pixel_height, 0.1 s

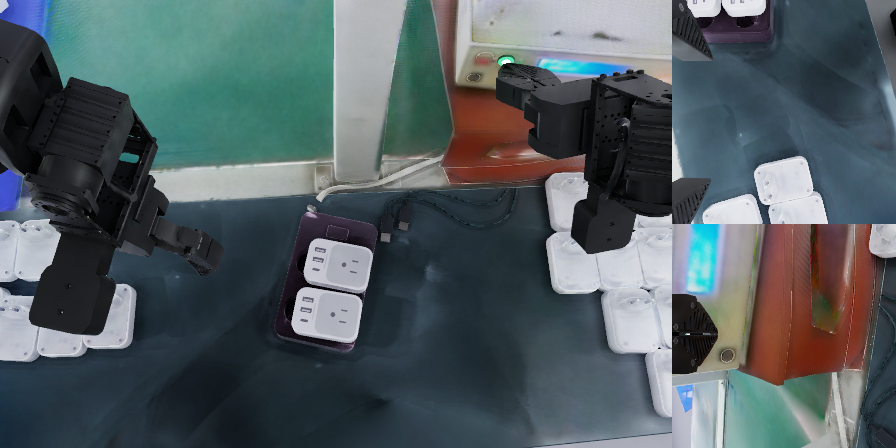R 208 561 378, -16 65 74, -98 0 -21, 0. L -199 605 168, 1 100 0, -98 1 21, 102. Camera 757, 0 95 32, 100 0 0

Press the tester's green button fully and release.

R512076197501501500500 L162257151500500500499
